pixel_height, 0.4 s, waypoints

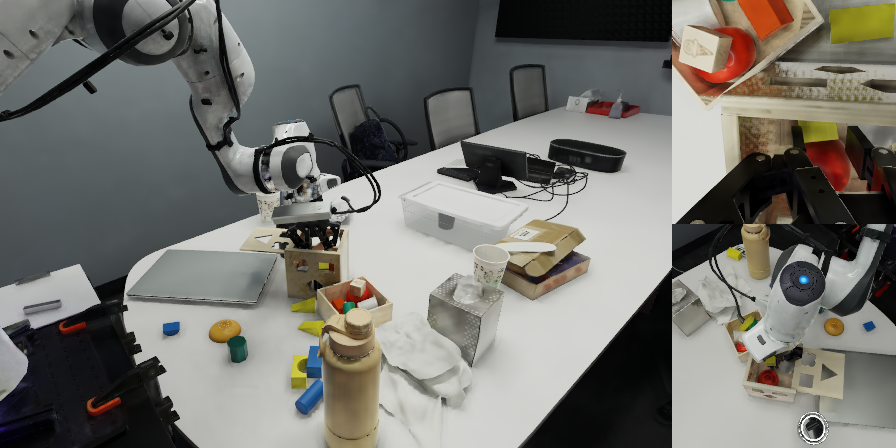R -46 543 910, 18 98 -3, -97 18 17, 37. Camera 646, -1 44 90, 100 1 0

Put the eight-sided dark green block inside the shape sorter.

R315236173499500501501
